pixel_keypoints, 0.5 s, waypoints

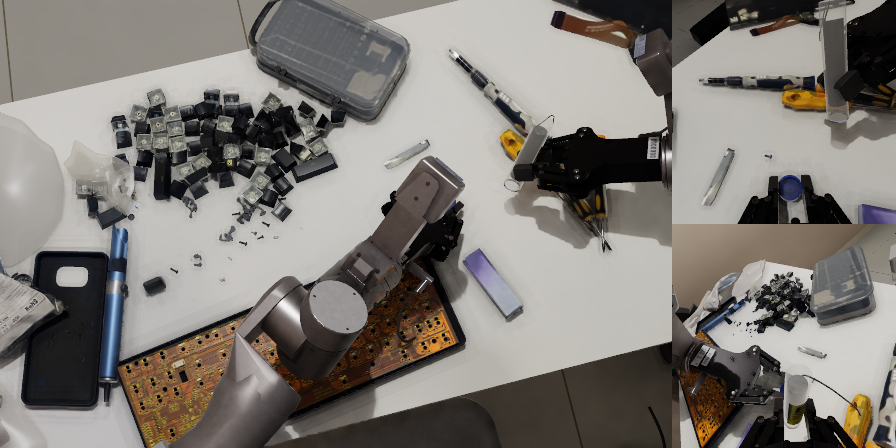R 203 -63 1054, -93 3 38, 27 -64 72, 18. L 121 -24 1106, 55 -45 70, 75 64 -17, 21. Camera 1076, 0 -27 -96

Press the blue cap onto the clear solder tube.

R806404500688421506691404494 L552526467623454463610435459
